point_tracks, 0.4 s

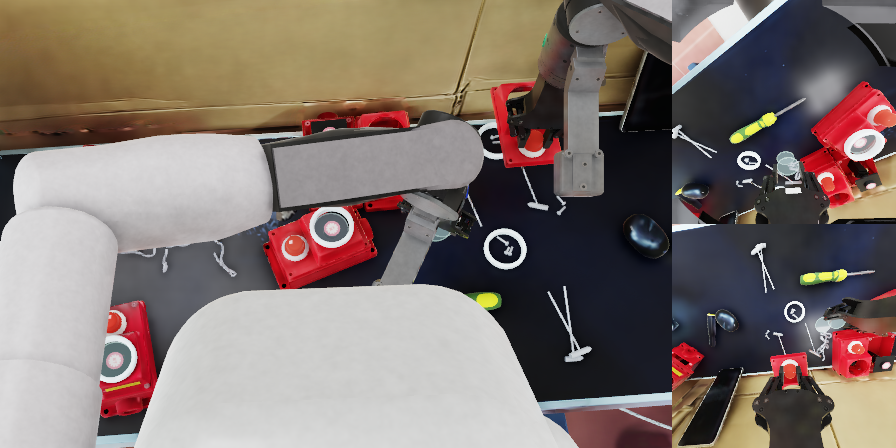R 234 -102 983, 0 39 92, -100 -4 1, 21. L 122 -3 1019, 11 18 98, -90 -40 17, 41. Camera 991, 0 -39 -92
0: (560.8, 81.5, 0.873)
1: (552.9, 138.2, 0.983)
2: (517.6, 136.8, 0.983)
10: (437.3, 201.1, 0.901)
11: (413.1, 211.2, 1.024)
12: (459.4, 231.5, 1.013)

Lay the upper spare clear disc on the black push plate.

0: (560.9, 81.4, 0.873)
1: (546.9, 137.8, 0.983)
2: (523.8, 136.9, 0.983)
10: (401.6, 141.7, 0.878)
11: (378.6, 166.8, 0.999)
12: (422.5, 178.1, 0.992)
